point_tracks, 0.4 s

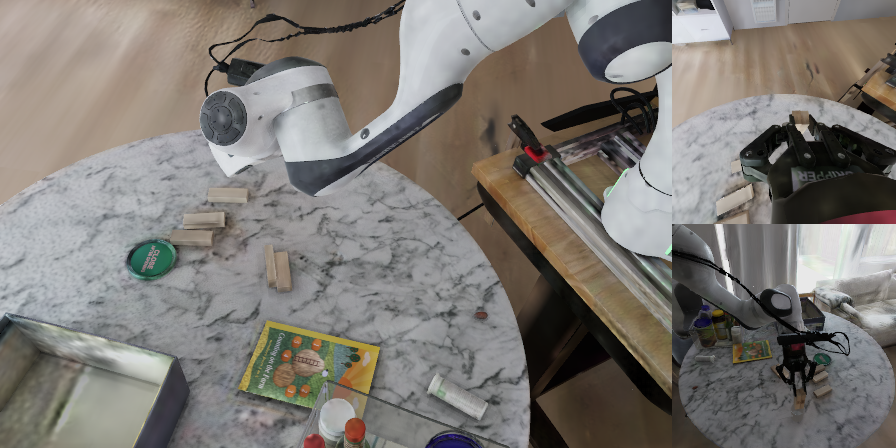R -71 -153 1079, 21 -7 98, 95 25 -18, 28. Camera 871, 0 -63 -78
0: (276.5, 134.3, 0.962)
1: (284.3, 136.4, 1.084)
2: (309.1, 142.4, 1.075)

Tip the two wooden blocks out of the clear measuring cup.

0: (284.6, 134.1, 0.956)
1: (299.8, 137.5, 1.075)
2: (310.5, 140.0, 1.071)
